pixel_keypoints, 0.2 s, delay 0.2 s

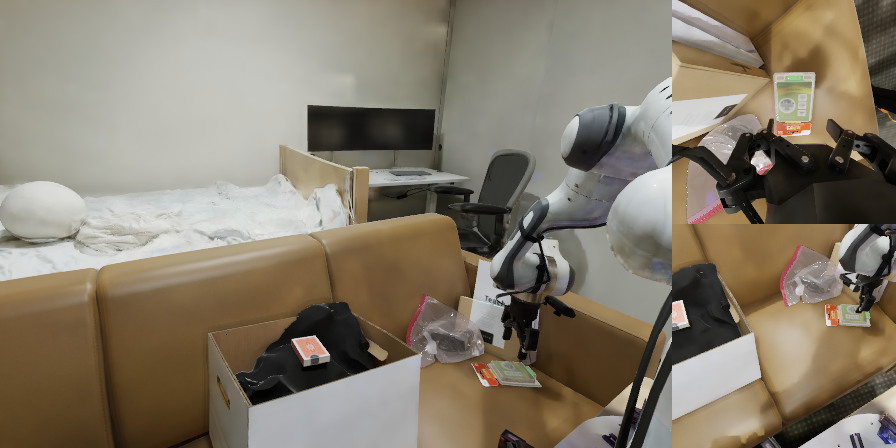R 517 365 993, -9 96 25, -1 25 -97, 88. Camera 742, 2 -96 -28

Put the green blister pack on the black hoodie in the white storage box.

R685642513667681511686714511
